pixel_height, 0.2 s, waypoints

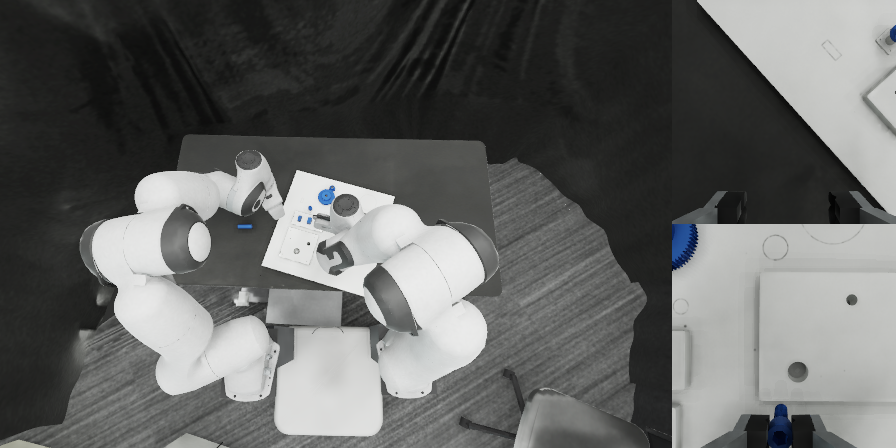R 12 1102 319, -1 100 1, 96 1 -29, 11. L -250 1104 451, -1 100 0, 52 1 -86, 44. Camera 1177, -1 95 31, 100 1 0

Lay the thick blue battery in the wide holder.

R326237076500500499489 L251197073499537499501
